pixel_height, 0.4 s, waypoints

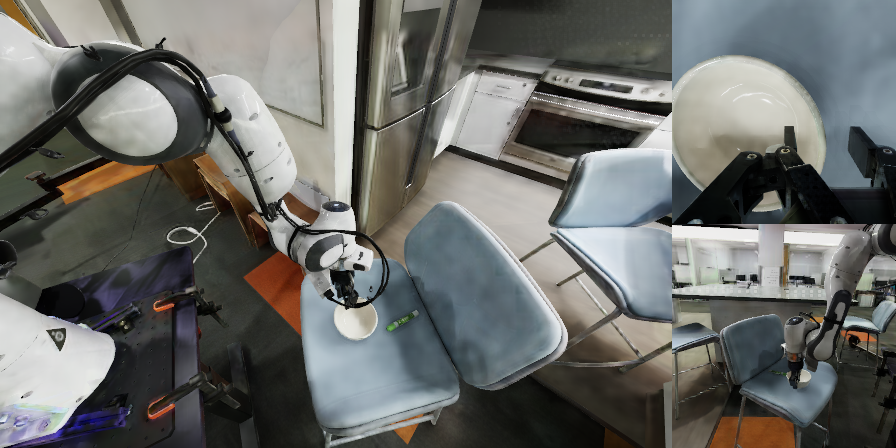R 17 714 371, 5 98 -20, -47 20 86, 47. Camera 773, -1 71 71, 100 1 0

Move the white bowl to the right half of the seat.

R345301058501501499499
